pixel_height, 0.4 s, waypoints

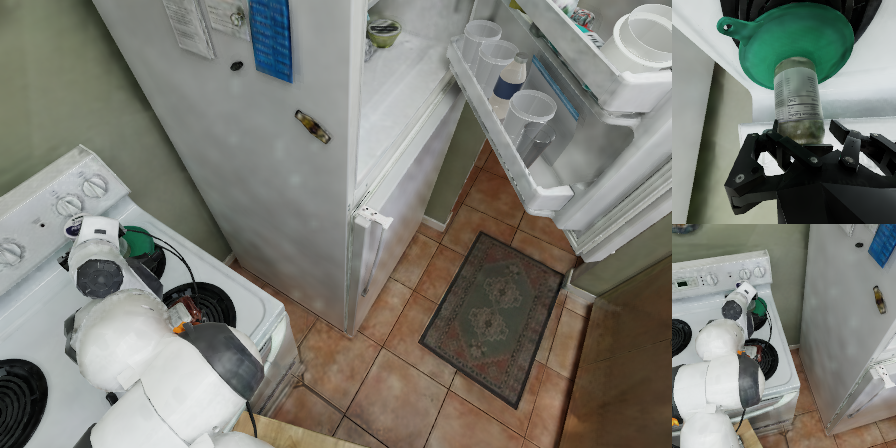R -622 746 440, -61 55 57, -69 -2 -73, 87. Camera 878, 0 84 55, 100 0 0

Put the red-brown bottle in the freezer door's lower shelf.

R096248161498485465501
